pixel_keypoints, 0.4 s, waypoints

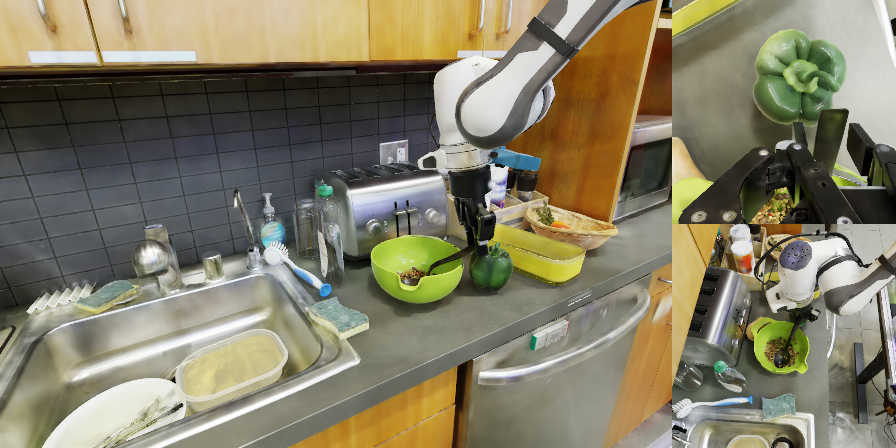R 284 44 691, 24 91 34, 4 34 -94, 36. Camera 403, -6 -94 -34

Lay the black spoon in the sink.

R634450503637531478642537528
